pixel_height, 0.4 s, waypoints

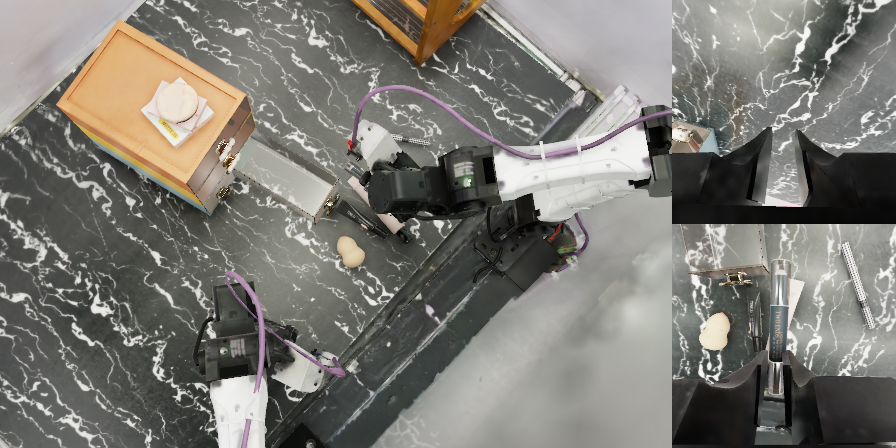R 82 1151 290, -46 82 34, 61 1 79, 16. L -139 1174 72, 11 98 14, -31 17 -94, 22. Camera 1264, 0 98 20, 100 0 0

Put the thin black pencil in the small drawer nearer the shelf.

R305176131484492504484 L247332090500500500499
